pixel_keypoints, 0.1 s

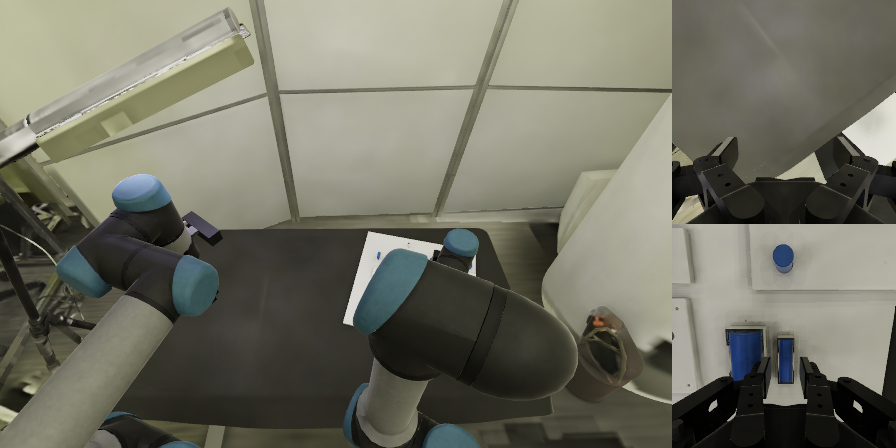R 299 241 1021, 2 69 72, 96 18 -20, 27. L -303 143 771, 4 67 74, 78 44 -44, 85. Camera 970, -2 -69 -72

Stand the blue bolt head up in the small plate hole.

R610586498592617499612623497
